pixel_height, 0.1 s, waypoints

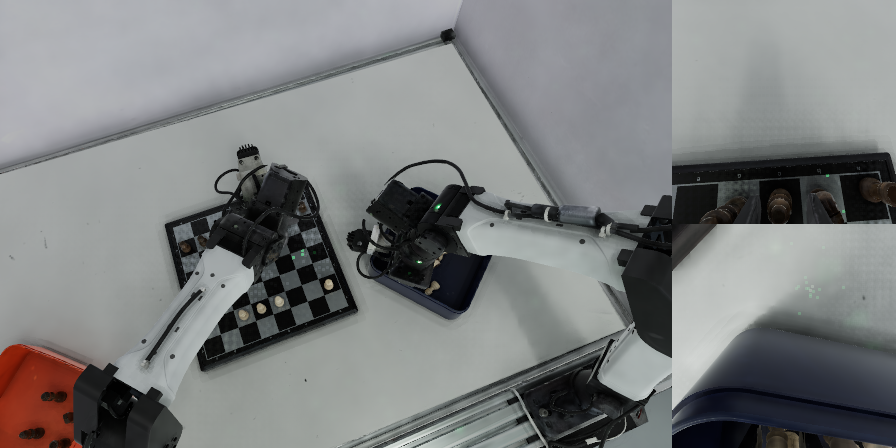R 118 741 228, -12 99 3, 30 0 96, 22. L -136 713 350, -21 71 67, 96 0 29, 26. Camera 771, 0 92 39, 100 0 0

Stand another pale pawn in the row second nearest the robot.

R402267029501500500496 L263198057501501500496
